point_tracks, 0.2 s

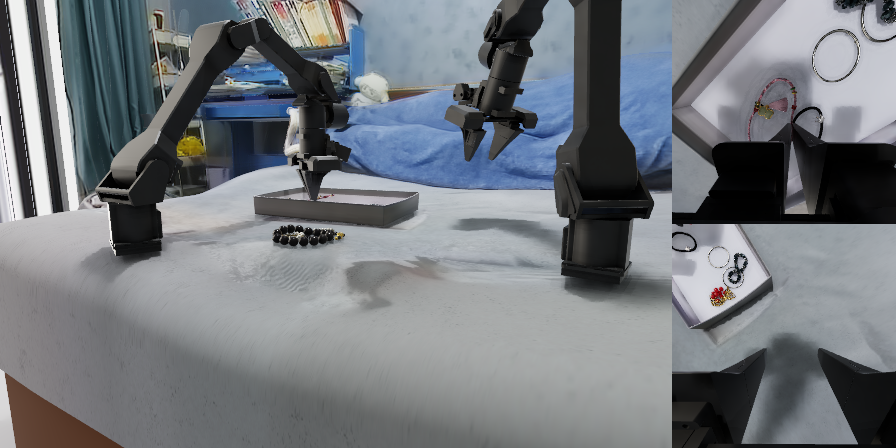R 279 -133 921, -16 87 46, 87 -10 49, 59. L -51 -62 1051, 1 98 19, 38 17 -91, 0. Camera 172, -1 -98 -19
0: (500.9, 92.3, 0.865)
1: (466.1, 155.4, 0.901)
2: (495.7, 154.1, 0.940)
10: (312.0, 140.4, 1.028)
11: (314.5, 196.4, 1.041)
12: (311.5, 195.3, 1.060)

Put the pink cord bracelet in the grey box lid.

0: (500.9, 92.3, 0.865)
1: (466.1, 155.4, 0.901)
2: (495.8, 154.1, 0.940)
10: (314.0, 146.1, 1.046)
11: (316.4, 201.1, 1.060)
12: (313.6, 199.9, 1.079)
